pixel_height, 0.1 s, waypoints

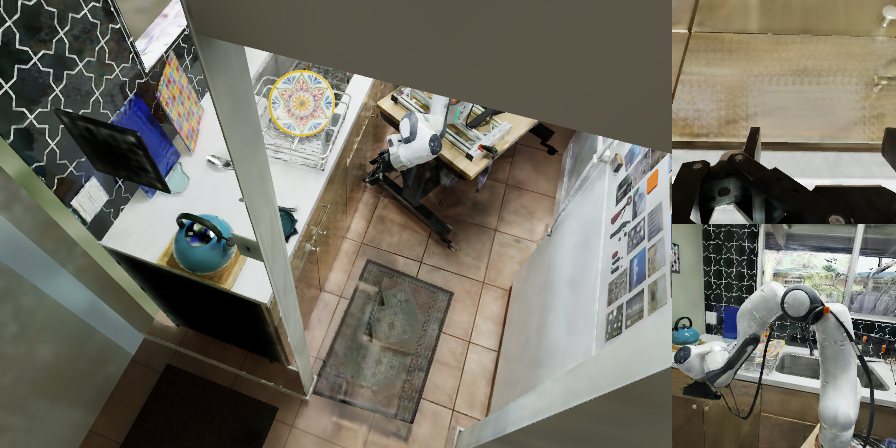R 107 1452 1101, -62 74 24, -34 1 -94, 88. Camera 1693, -1 86 51, 100 1 0

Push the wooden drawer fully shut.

R366173239500501500499
